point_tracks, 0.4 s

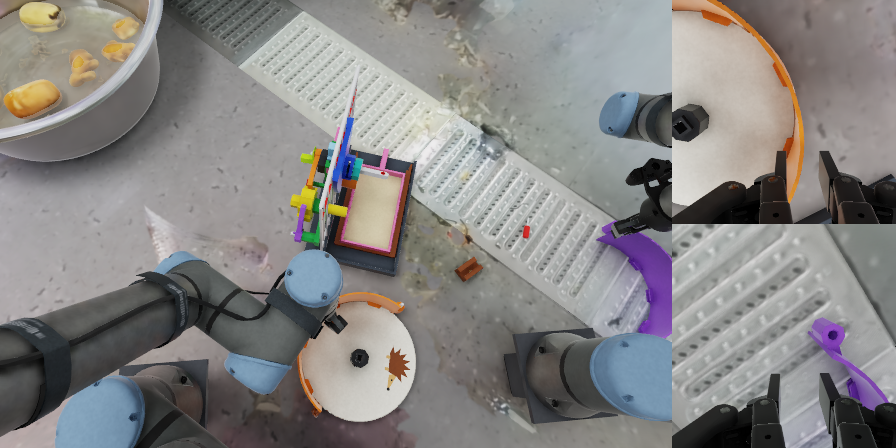R 650 16 909, 7 30 95, 96 -27 2, 28. L -37 173 816, -3 34 94, -72 -66 22, 24. Camera 973, 3 -34 -94
0: (660.8, 213.4, 0.795)
1: (613.6, 233.9, 0.909)
2: (633.9, 228.0, 0.910)
10: (316.9, 299.6, 0.703)
11: (310.0, 301.8, 0.821)
12: (325.3, 317.1, 0.811)

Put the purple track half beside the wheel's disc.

0: (668.7, 214.0, 0.790)
1: (620.5, 235.5, 0.902)
2: (640.5, 228.9, 0.904)
10: (316.9, 299.7, 0.703)
11: (310.1, 302.0, 0.821)
12: (325.2, 317.0, 0.811)
